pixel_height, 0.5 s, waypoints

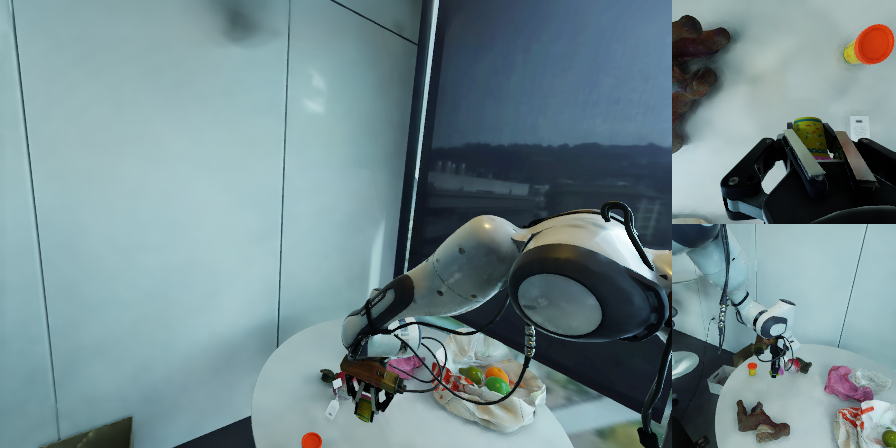R 124 610 652, -8 99 -7, -90 -4 44, 42. Camera 702, 1 15 99, 100 -8 0

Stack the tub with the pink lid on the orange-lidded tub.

R330423100571483472460
